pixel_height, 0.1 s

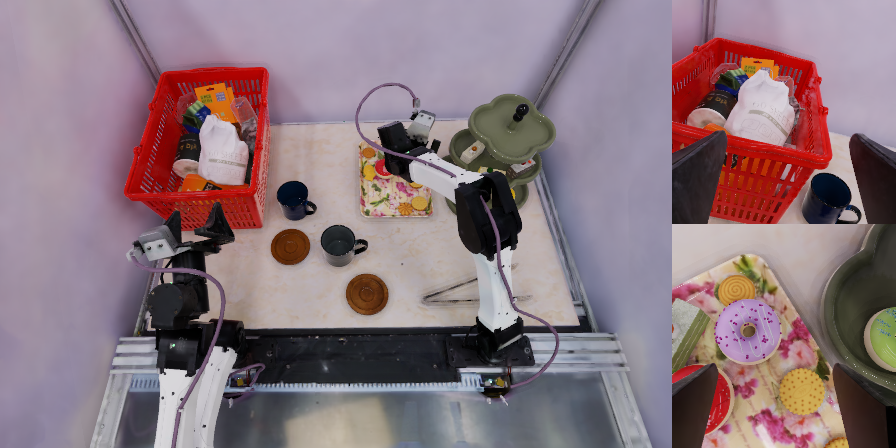R 197 848 701, 45 49 75, 86 -1 -51, 81. L -298 608 375, -15 -31 94, 97 -25 8, 86. Camera 954, -3 87 49, 100 4 0

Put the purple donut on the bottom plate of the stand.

R408153085491497504501 L195212345
